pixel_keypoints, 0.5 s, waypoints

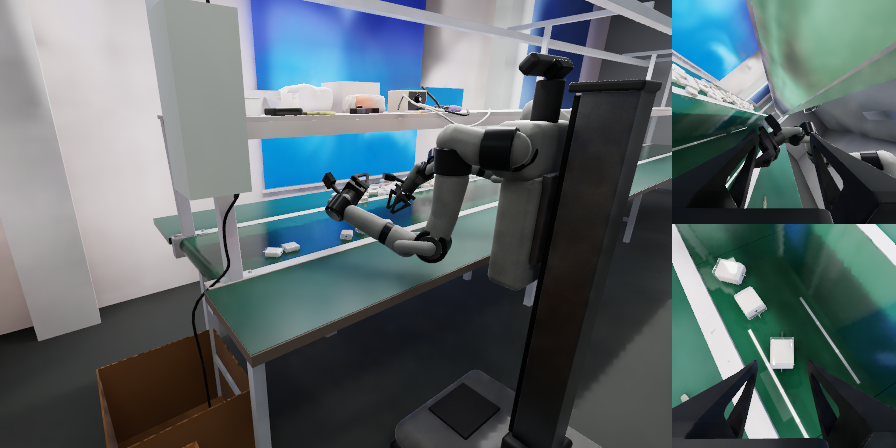R 215 -60 1377, -60 78 19, -11 -32 94, 61. L 91 -149 1232, 48 -62 62, 34 -51 -79, 62. Camera 442, 0 -95 -31

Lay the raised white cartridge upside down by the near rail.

R574440499558481494551472503 L510466500532424497520448503
